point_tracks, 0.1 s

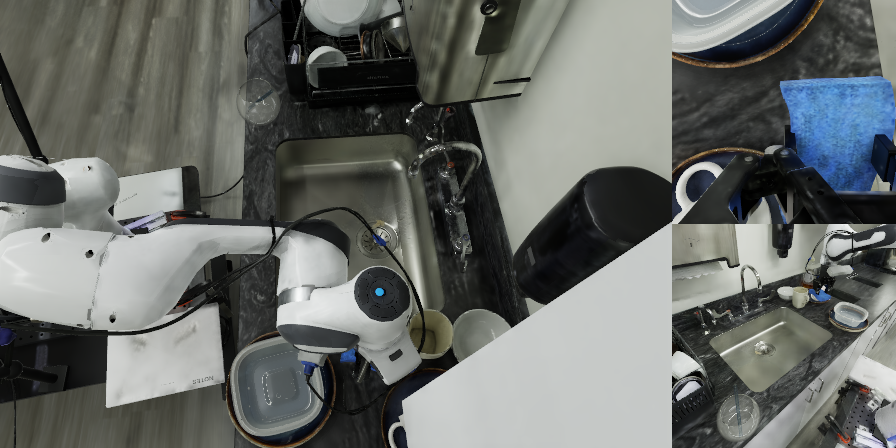R 57 239 829, 0 45 89, 24 -87 44, 54. Camera 974, -1 -45 -89
0: (370.0, 333.8, 0.722)
1: (361.6, 367.2, 0.812)
2: (369.5, 329.2, 0.845)

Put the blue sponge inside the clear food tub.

0: (360.0, 336.6, 0.719)
1: (354.1, 358.5, 0.819)
2: (360.2, 341.5, 0.833)
